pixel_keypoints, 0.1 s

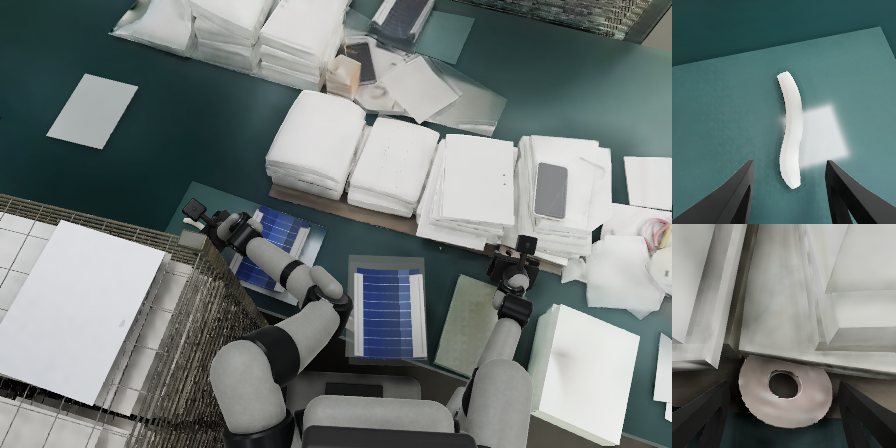R 453 86 1258, 16 -43 89, 98 21 -8, 68. L -334 16 1252, -57 -8 82, 56 -77 32, 45. Camera 1212, 0 -39 -92

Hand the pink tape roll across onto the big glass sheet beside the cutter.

R679584502654542502690553501 L390516500382493501364525499
